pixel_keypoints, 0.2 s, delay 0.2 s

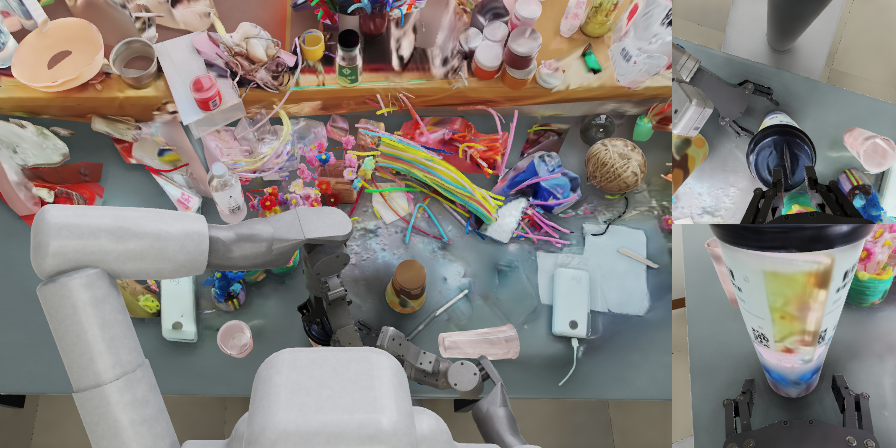R 17 242 1276, -88 -20 43, 36 -87 34, 72. L -19 168 1093, 0 56 83, -93 31 -20, 21. Camera 1315, 0 -36 -93

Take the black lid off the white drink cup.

R556700504494706504511644504 L488595500477651499501637501
